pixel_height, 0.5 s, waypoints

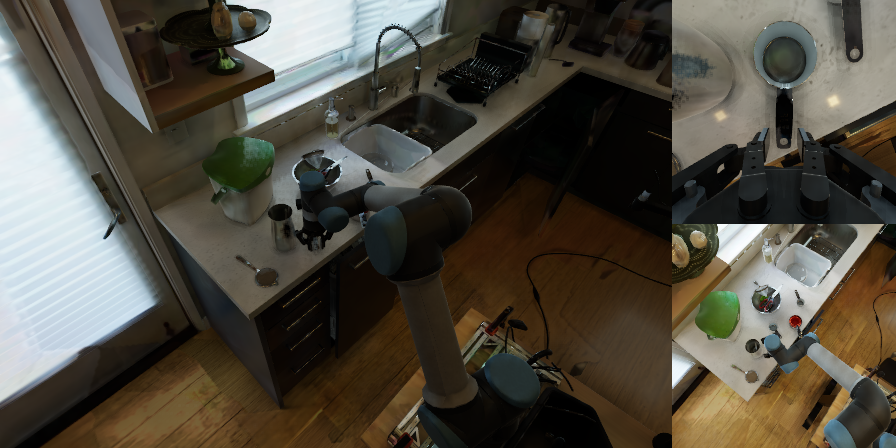R -67 1038 882, 1 100 0, 96 0 26, 32. Camera 1079, 0 73 69, 100 0 0

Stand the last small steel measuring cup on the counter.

R319236101500500500540
